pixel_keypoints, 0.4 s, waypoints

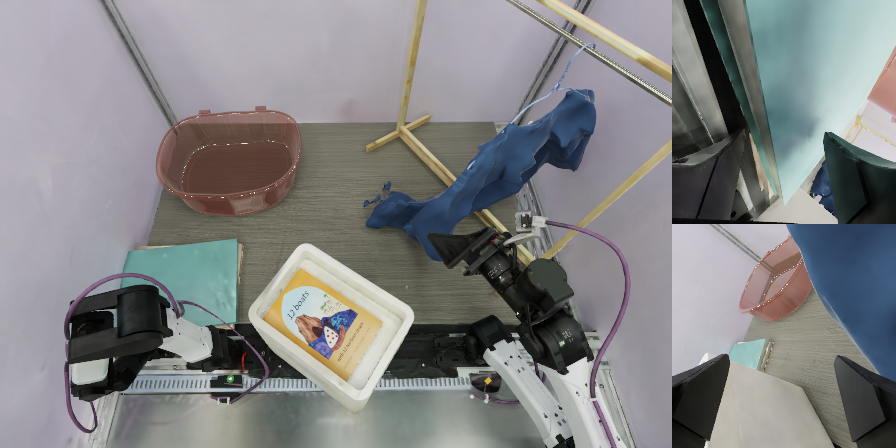R 218 28 730, -49 -72 48, 63 8 77, 89. L -412 252 936, 3 -36 93, -6 -93 -36, 61. Camera 956, -2 -49 -87

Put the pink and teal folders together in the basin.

R651593500597519499619523500 L315695502334624499341667503
